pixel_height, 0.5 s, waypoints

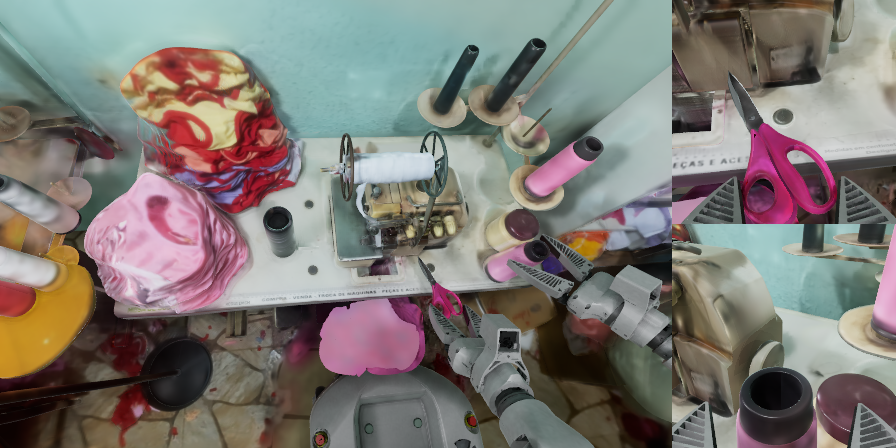R 486 636 211, -48 45 75, 84 0 54, 99. L 312 700 89, 1 76 64, 100 0 -1, 69. Camera 771, 8 92 38, 100 -8 0

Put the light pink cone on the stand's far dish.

R528252135500500500501 L449311072500500500460
